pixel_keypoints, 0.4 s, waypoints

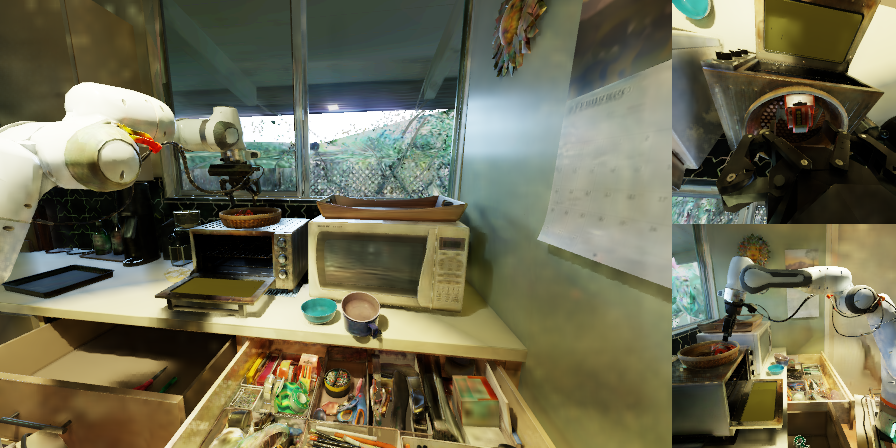R -357 -76 987, 2 89 46, -100 1 2, 81. Camera 689, 0 -98 -19

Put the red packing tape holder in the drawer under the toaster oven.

R405445524423488529394489514
